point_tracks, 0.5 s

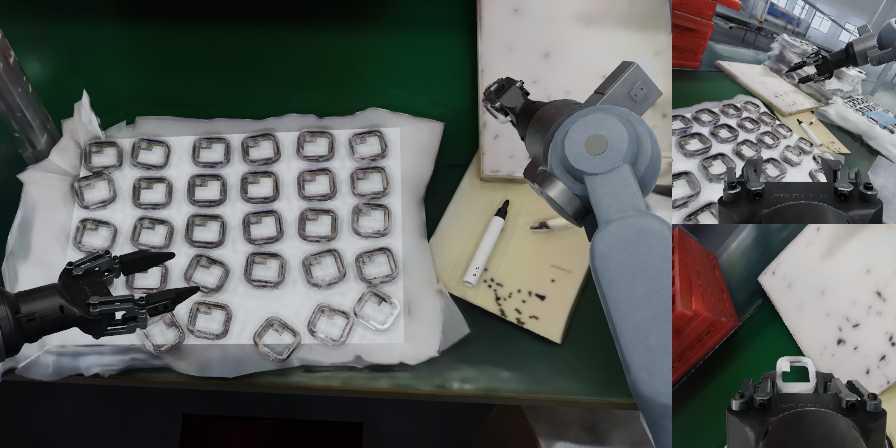R 198 -144 1029, -13 -30 94, 70 65 31, 43. L -169 53 919, 85 -23 47, 52 51 -68, 65. Camera 989, 0 -44 -90
0: (536.4, 122.8, 0.916)
1: (484.2, 85.8, 1.020)
2: (517.5, 121.7, 1.039)
10: (67.1, 304.3, 0.862)
11: (194.8, 295.8, 0.890)
12: (163.6, 252.5, 0.948)

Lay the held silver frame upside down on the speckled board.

0: (528.4, 139.1, 0.998)
1: (494.2, 98.2, 1.101)
2: (531.9, 103.3, 1.103)
10: (28.8, 359.0, 0.869)
11: (150.4, 362.1, 0.932)
12: (116.6, 302.2, 0.968)
